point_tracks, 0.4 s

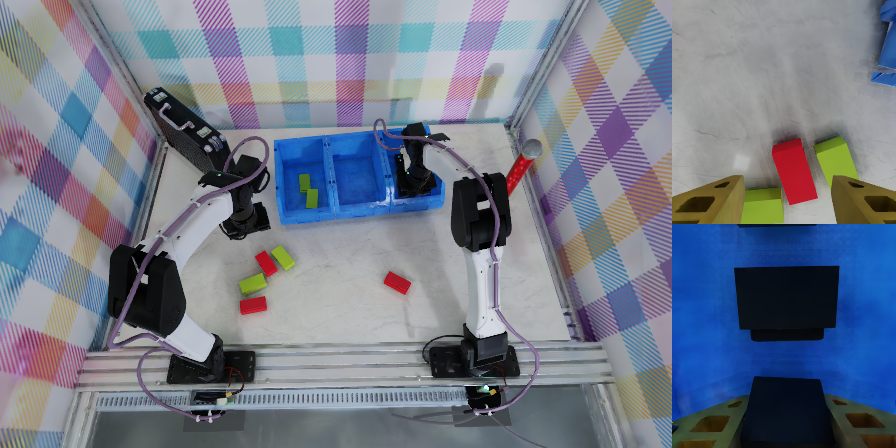R 217 -90 1116, 0 36 93, 99 -12 4, 31. L -212 14 956, -5 32 94, 95 -27 14, 45. Camera 957, -2 -49 -87
0: (418.7, 173.0, 1.004)
1: (401.9, 193.9, 1.115)
2: (419.3, 192.0, 1.117)
10: (242.0, 212.5, 0.842)
11: (263.7, 225.9, 0.960)
12: (238.0, 233.1, 0.951)

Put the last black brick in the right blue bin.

0: (418.0, 170.9, 1.009)
1: (406.2, 189.9, 1.122)
2: (413.0, 189.2, 1.123)
10: (242.1, 212.5, 0.843)
11: (263.7, 226.0, 0.961)
12: (238.0, 233.2, 0.951)
